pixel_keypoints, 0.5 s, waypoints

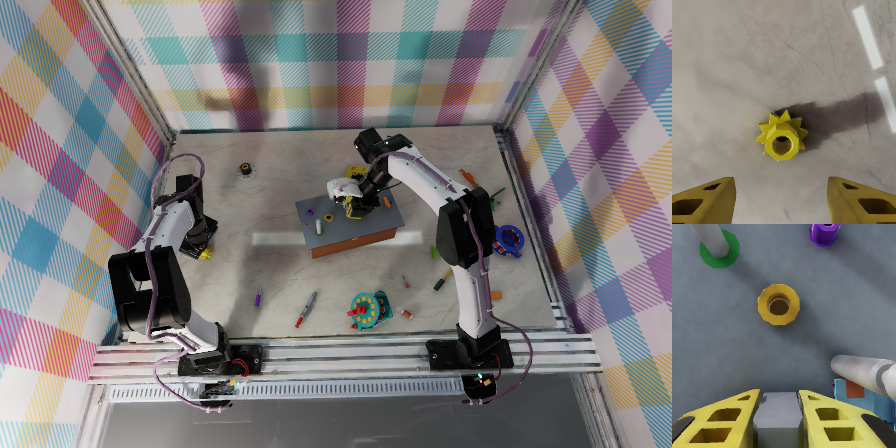R 35 -38 988, -48 55 69, -27 -84 48, 18. L -366 54 991, -22 38 90, 38 -81 44, 45. Camera 959, -1 -49 -87

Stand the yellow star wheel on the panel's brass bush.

R537438502514486506512476497 L362510531373519529359551525
